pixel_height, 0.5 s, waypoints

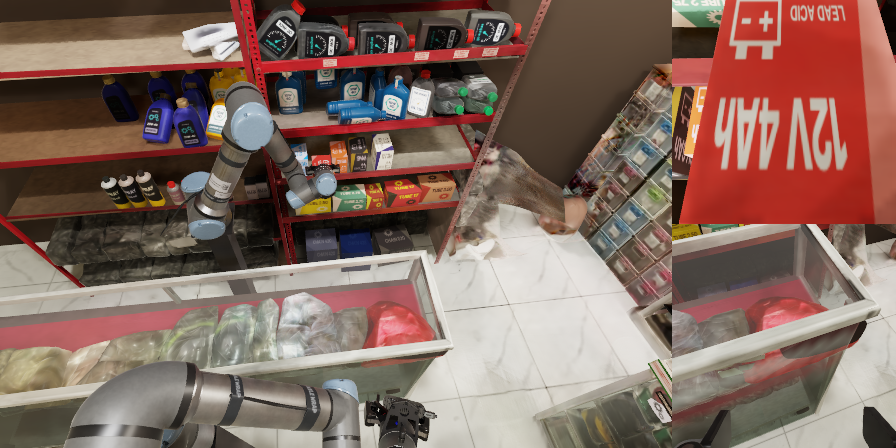R 151 977 191, 15 74 65, 97 0 -23, 88. L -63 1081 1162, -10 49 86, -99 -1 -11, 84. Camera 1141, 0 79 61, 100 0 0

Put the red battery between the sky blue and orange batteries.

R396402165500500500500 L322164062501499499459
